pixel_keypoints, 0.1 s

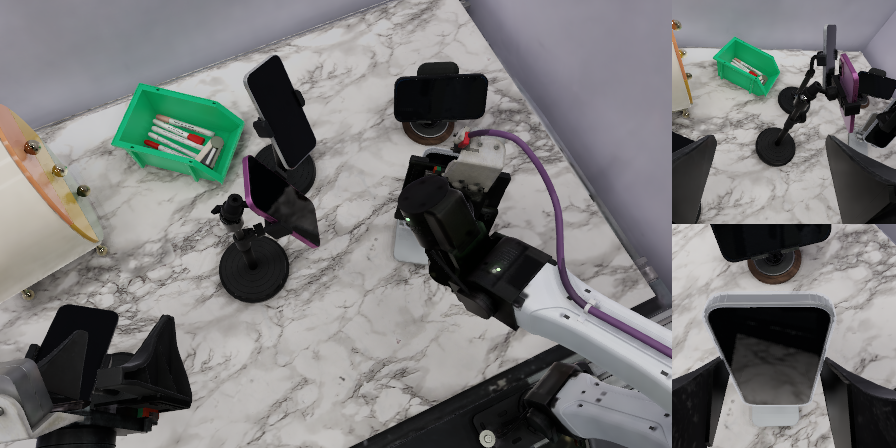R 151 -50 768, 12 -66 74, 98 18 0, 76. L -202 102 496, -8 -89 46, 96 -20 -21, 89. Camera 853, 1 -34 -94

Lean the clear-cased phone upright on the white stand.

R604527496582434493620445495 L269868500338649499232678501
